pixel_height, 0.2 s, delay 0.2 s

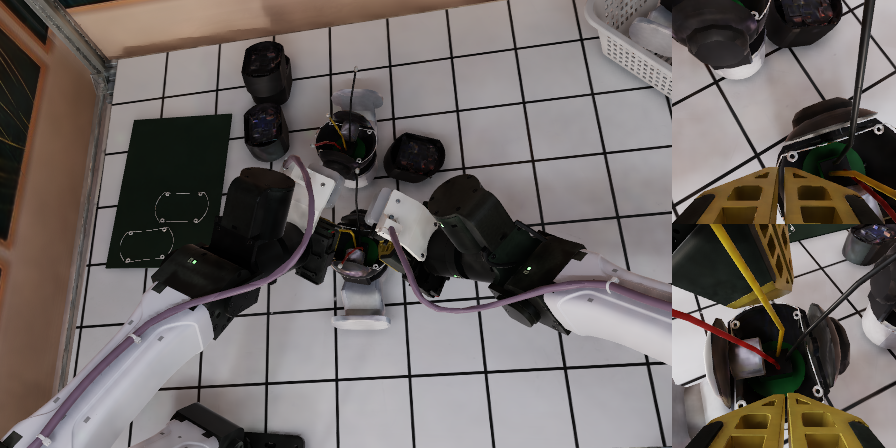R -88 759 284, -75 56 34, 41 -1 91, 0. L -168 754 311, 32 79 52, 86 -2 -51, 0. Camera 877, -19 91 38, 98 20 0

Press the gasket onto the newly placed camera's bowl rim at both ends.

R390250103497499498500 L328237100491500505500
